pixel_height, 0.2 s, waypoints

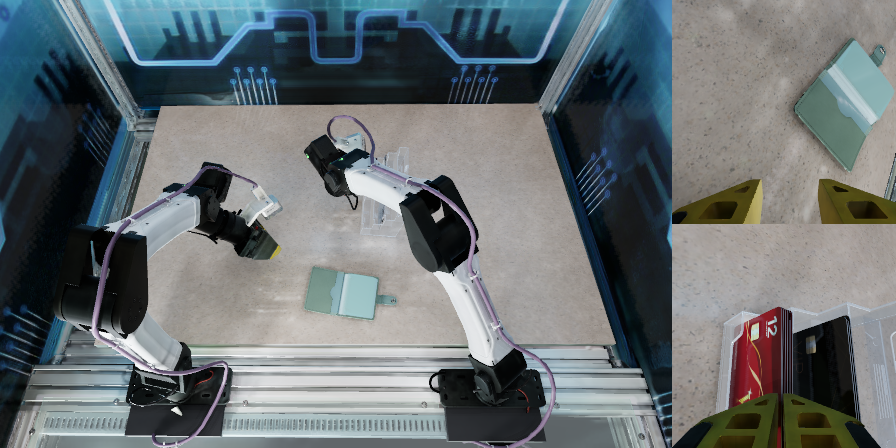R 79 870 655, 44 66 62, 86 -51 -7, 1. L -142 841 442, 69 73 -1, 48 -46 -75, 29. Camera 933, -1 86 51, 100 1 0

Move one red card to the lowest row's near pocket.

R374168088500500500499 L273247093500500500499
